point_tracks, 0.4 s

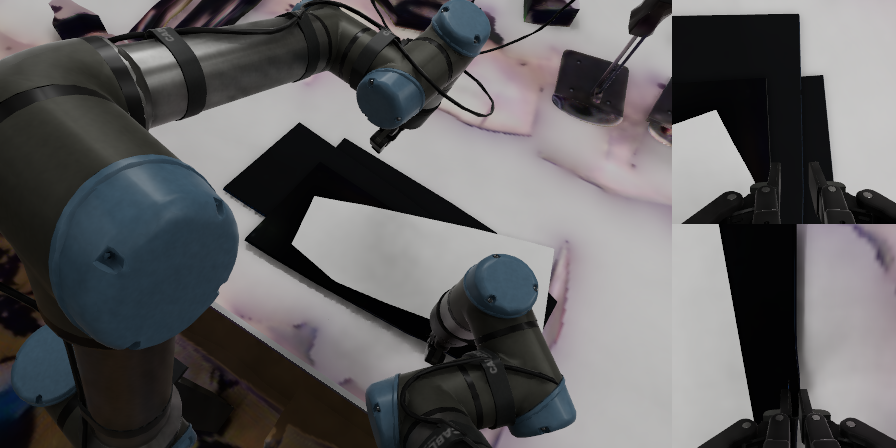R 178 207 766, -3 46 89, -46 78 -43, 9. L 92 -160 836, -24 29 93, 64 -67 38, 26. Camera 822, 3 -46 -89
0: (454.2, 321.8, 0.659)
1: (438.4, 332.1, 0.772)
2: (432.5, 346.6, 0.760)
10: (407.0, 109.1, 0.725)
11: (389.8, 135.1, 0.845)
12: (375.7, 149.3, 0.827)

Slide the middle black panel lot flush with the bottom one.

0: (454.0, 321.7, 0.660)
1: (437.5, 334.2, 0.770)
2: (433.3, 344.3, 0.762)
10: (397.9, 118.5, 0.766)
11: (387.7, 146.5, 0.885)
12: (374.2, 160.2, 0.867)
